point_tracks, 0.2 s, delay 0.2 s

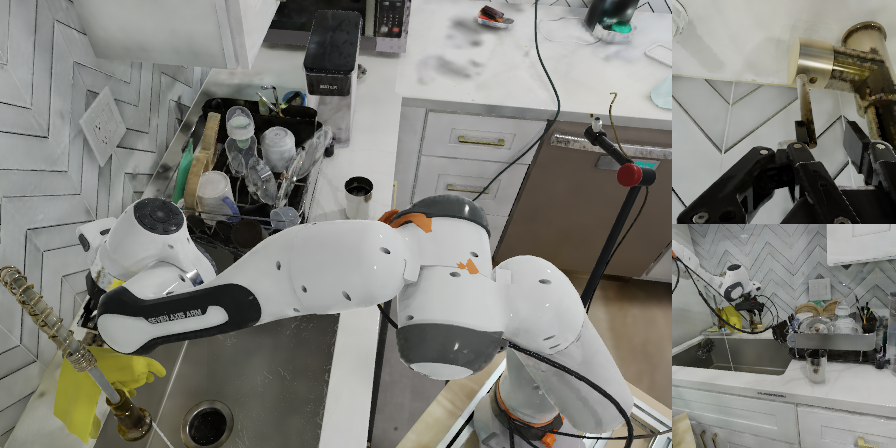R -452 161 905, -60 51 62, -1 77 -64, 34. Camera 931, 0 -65 -76
0: (109.2, 284.1, 0.831)
1: (93.2, 299.7, 0.922)
2: (83.4, 325.6, 0.888)

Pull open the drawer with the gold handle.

0: (129.9, 239.6, 0.791)
1: (119.0, 262.3, 0.889)
2: (108.7, 287.3, 0.854)
